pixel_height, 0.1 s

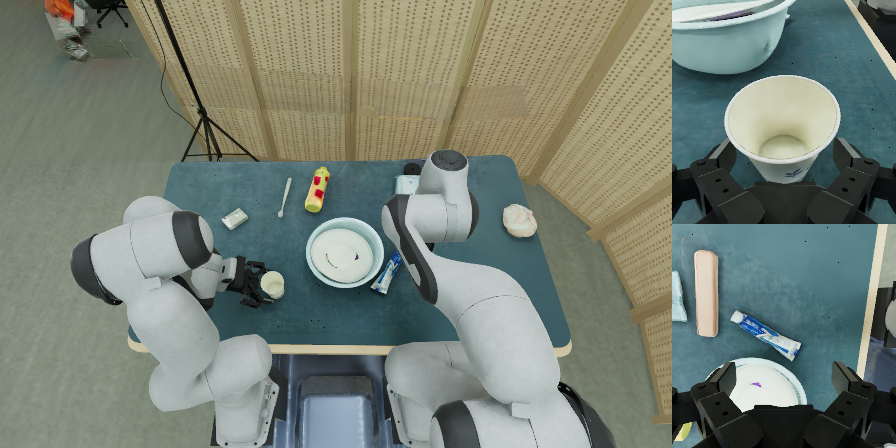R 206 890 467, -1 100 -1, 1 -1 -100, 85. L -229 1150 431, 80 59 1, 1 1 -100, 85. Camera 1188, -2 86 50, 100 2 0

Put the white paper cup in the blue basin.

L272288038500500500499
